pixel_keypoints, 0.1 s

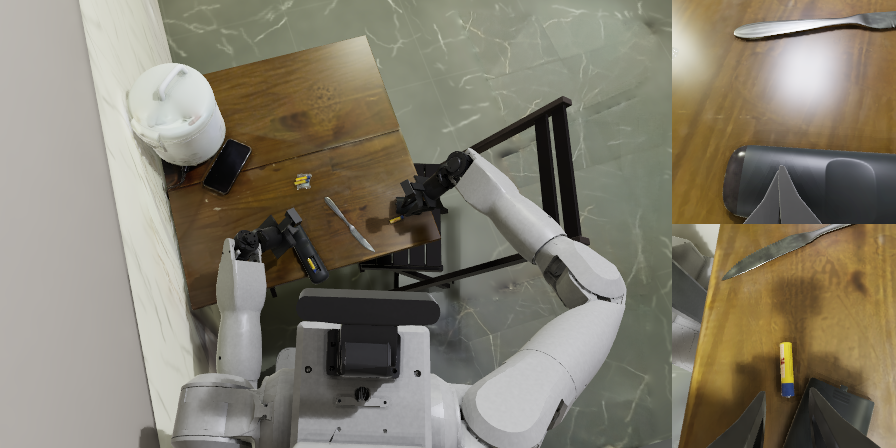R 201 -41 1426, -60 53 61, -33 -85 42, 26. L -117 21 1422, 55 -16 82, 56 80 -22, 0. Camera 1393, 0 -31 -95

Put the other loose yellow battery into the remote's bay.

R601443501574492499566467502 L430531513459525514455517515
